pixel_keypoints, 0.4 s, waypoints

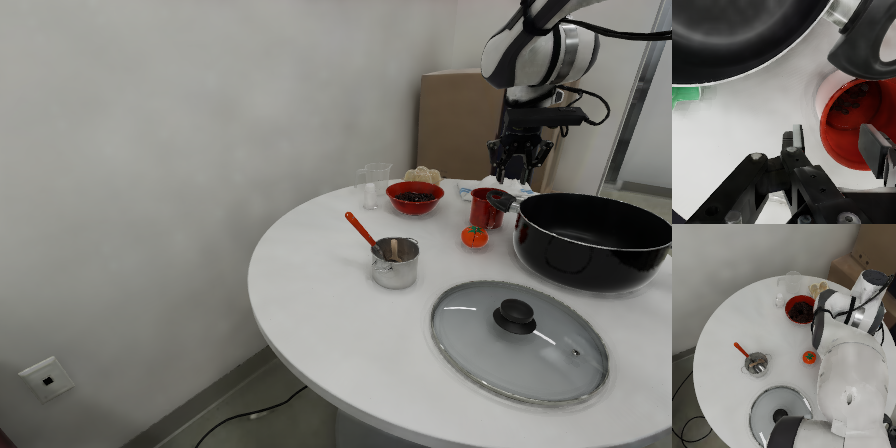R 423 -107 781, 6 89 45, -98 -5 22, 42. Camera 412, -6 -88 -46

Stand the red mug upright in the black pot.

R679398543684469541655468542
